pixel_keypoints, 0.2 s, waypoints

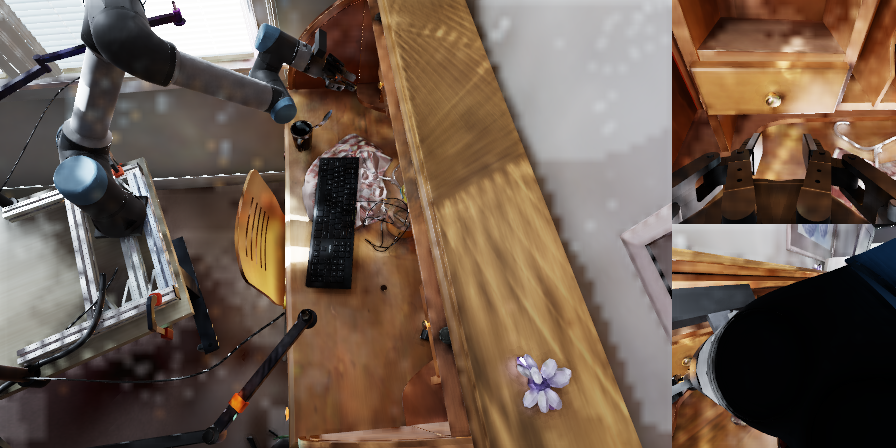R 45 -448 1143, 85 25 46, 1 87 -49, 38. Camera 1030, 0 -46 -89

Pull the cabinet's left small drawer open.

R503262503532276513534298511
